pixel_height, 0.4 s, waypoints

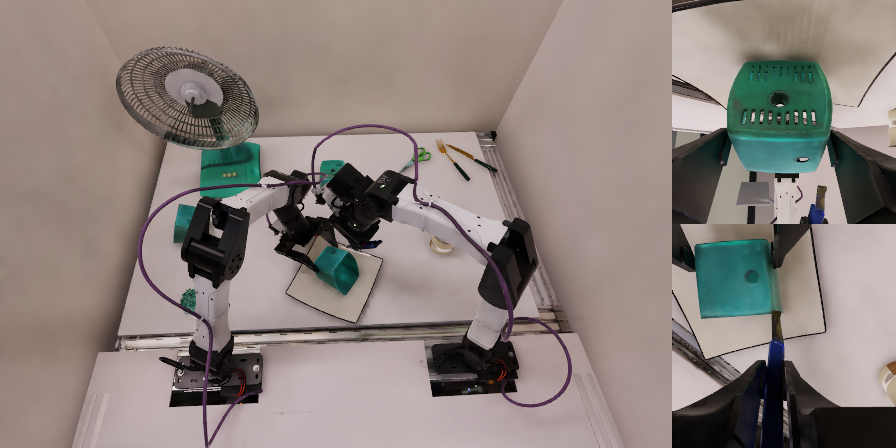R 49 788 462, -27 93 24, 59 -3 80, 13. L -34 881 474, 39 88 -26, 56 0 83, 77. Camera 964, 0 84 55, 100 0 0

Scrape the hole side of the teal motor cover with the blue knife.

R349244160499502505487 L323256083500500500477
